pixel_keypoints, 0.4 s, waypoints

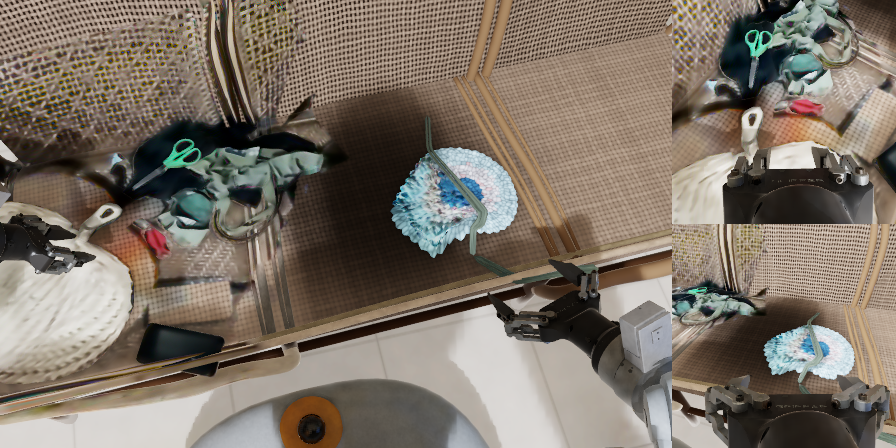R 255 75 881, -40 -40 83, 88 -44 21, 102. L -392 35 968, 30 8 95, 72 64 -28, 50. Camera 994, 0 -41 -91

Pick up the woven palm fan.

L191463571253518560234467564
